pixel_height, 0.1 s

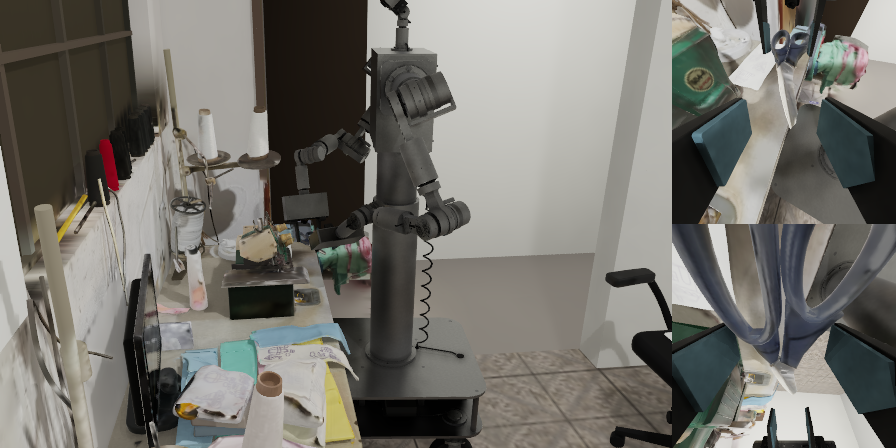R -95 752 1927, 11 94 -33, 95 0 31, 66. L -36 727 1784, -34 58 74, 91 0 42, 51. Base. Camera 841, 0 34 94, 100 0 0

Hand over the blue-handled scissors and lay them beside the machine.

R309237089500500500489 L324248100500498499501 B500500500
